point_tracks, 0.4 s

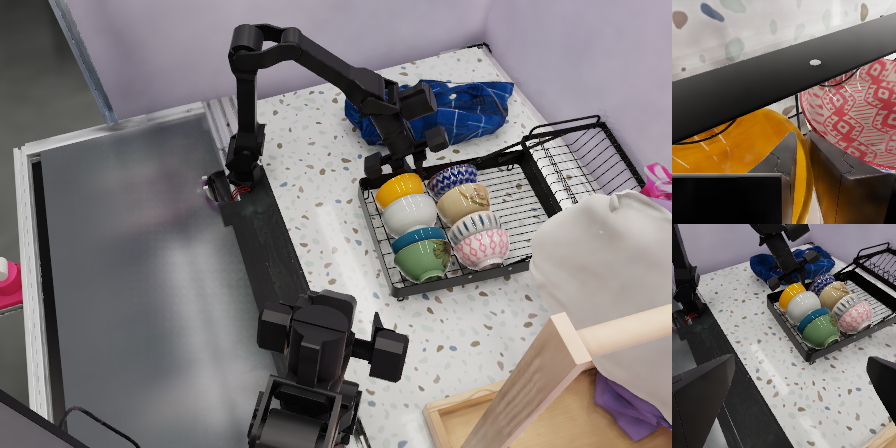R 10 120 774, 23 -40 89, 97 21 -15, 83. L 182 -101 1254, 47 70 53, 88 -34 -32, 5. Camera 1065, 0 -56 -83
0: (321.6, 367.4, 0.667)
1: (307.2, 303.4, 0.782)
2: (380.5, 321.1, 0.766)
10: (395.9, 135.6, 1.190)
11: (423.7, 176.2, 1.250)
12: (413.1, 180.4, 1.259)

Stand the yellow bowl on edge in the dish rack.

0: (321.6, 367.4, 0.668)
1: (307.2, 303.3, 0.782)
2: (380.5, 321.1, 0.766)
10: (394.4, 136.0, 1.193)
11: (421.0, 177.0, 1.254)
12: (412.6, 180.3, 1.260)
